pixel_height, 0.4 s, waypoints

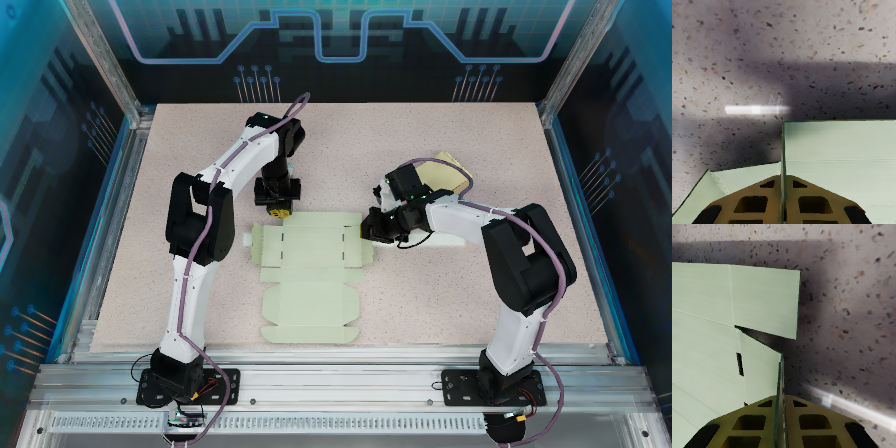R 67 908 498, -56 81 17, 83 55 11, 0. L -128 888 543, 1 98 -17, 100 -1 0, 1. Camera 946, 0 86 50, 100 0 0

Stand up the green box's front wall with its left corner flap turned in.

R366235036497500499499 L283212058507500499499
